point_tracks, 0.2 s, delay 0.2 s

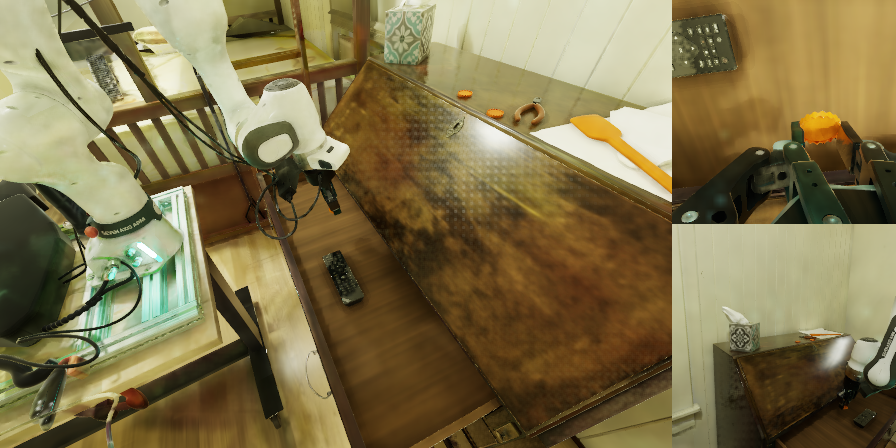R -2 -48 759, 29 63 72, -24 -68 69, 31. Camera 536, -9 -69 -72
0: (321.3, 174.2, 0.673)
1: (337.4, 212.8, 0.742)
2: (333.1, 201.2, 0.777)

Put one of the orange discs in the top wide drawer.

0: (324.3, 192.2, 0.713)
1: (338.8, 223.3, 0.793)
2: (337.2, 218.6, 0.807)
